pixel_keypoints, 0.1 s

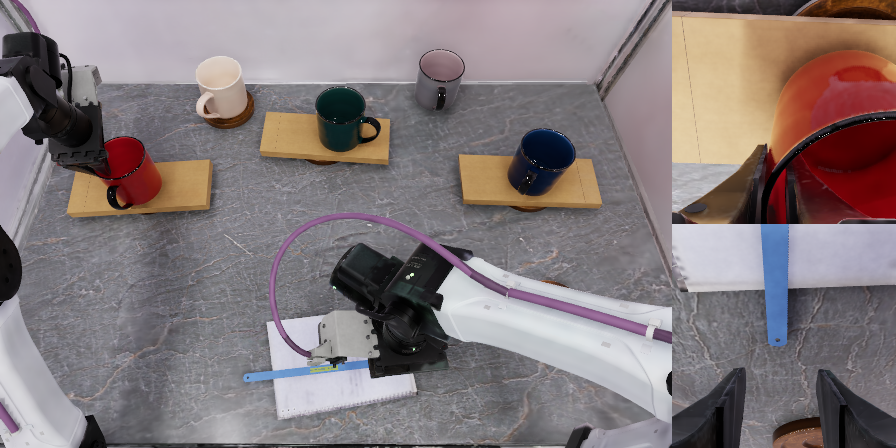R 124 177 655, 3 49 87, -11 -86 49, 36. L -394 -96 775, -4 12 99, 99 -10 6, 7. Camera 718, -1 -49 -87

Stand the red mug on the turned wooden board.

R601647500591713502583659499 L230382502275411502262412503
